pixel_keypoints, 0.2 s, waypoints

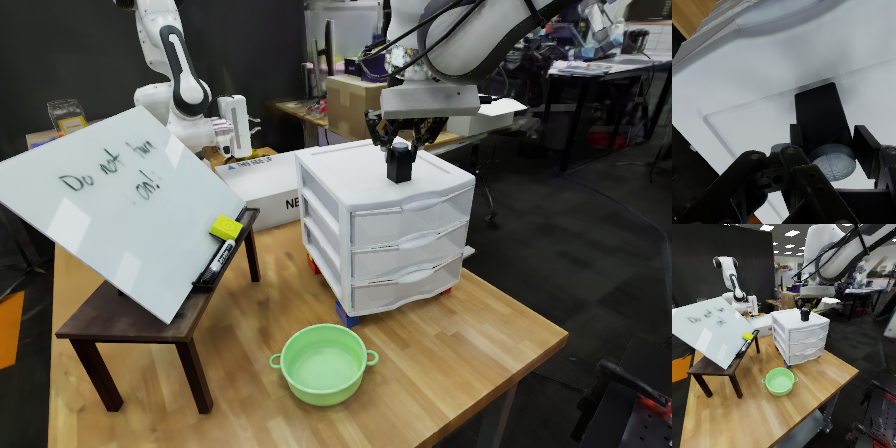R 119 -127 701, 1 65 76, -100 5 -3, 44. Camera 594, -4 -87 -49

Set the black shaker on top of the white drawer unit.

R575307488592393491541397489
